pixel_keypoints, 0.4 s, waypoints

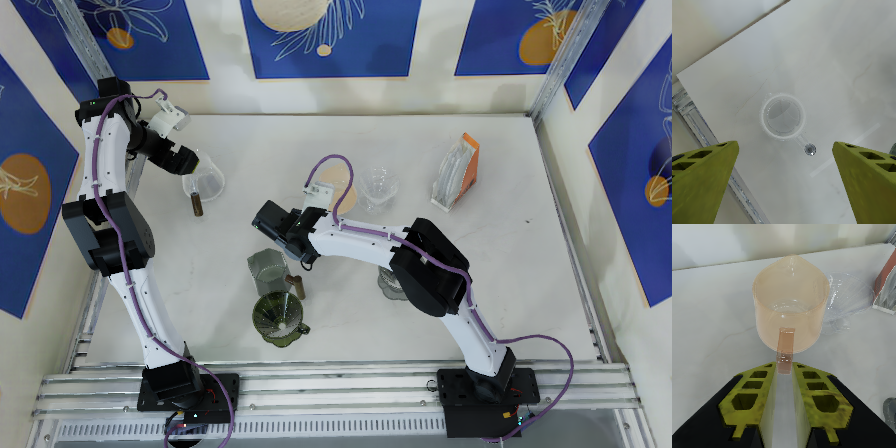R -30 -22 1020, 24 -35 91, 96 22 -17, 13. L -367 -160 1022, 30 12 95, 81 48 -32, 92. Camera 967, -1 -51 -86

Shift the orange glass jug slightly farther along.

R473514500484484498492487501 L306375500361414499326381501
